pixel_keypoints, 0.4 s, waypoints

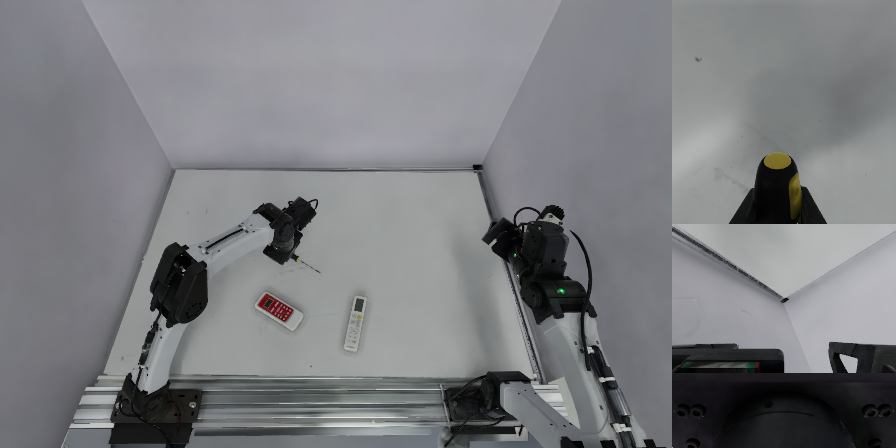R 405 26 811, 22 -40 89, -83 -56 -5, 96. L -152 78 1032, -11 31 94, 52 -79 32, 24. Camera 964, 0 -56 -83

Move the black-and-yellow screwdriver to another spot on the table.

R689555500 L438523517438537509435546515
